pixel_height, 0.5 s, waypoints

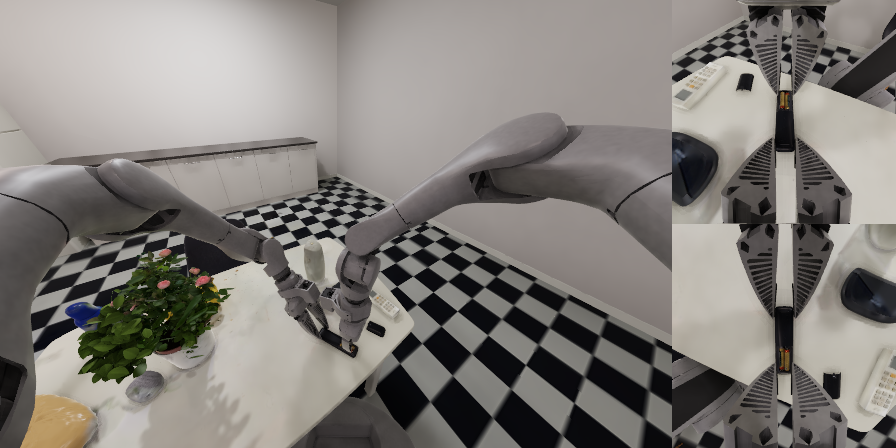R 43 634 296, 0 100 0, 48 0 88, 24. L -52 658 349, 47 84 -26, -48 0 -88, 34. Base. Camera 678, 0 54 84, 100 0 0

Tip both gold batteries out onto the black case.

R349345033499501500499 L322330020500500500490 B500500500
